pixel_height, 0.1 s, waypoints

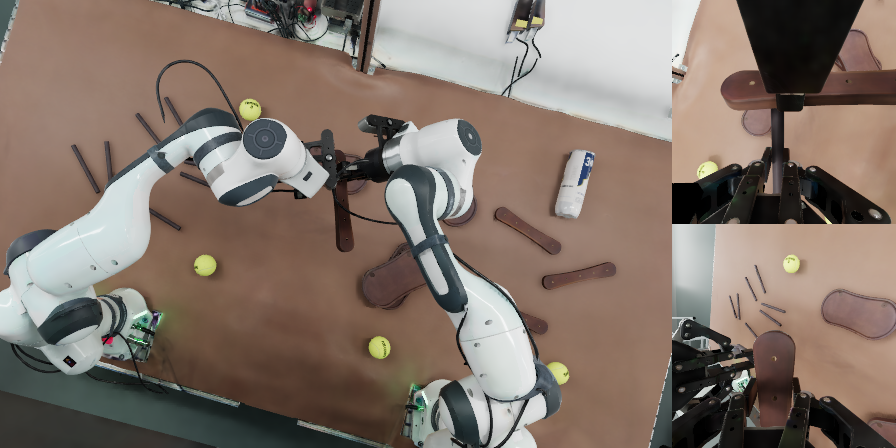R 18 1022 169, -64 76 -8, 76 64 8, 41. L -69 1045 175, 13 99 0, 8 -1 -100, 14. Camera 1436, 1 100 6, 100 -1 0

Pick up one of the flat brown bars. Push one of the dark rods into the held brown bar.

R341177416500500500460 L306176394500499499486
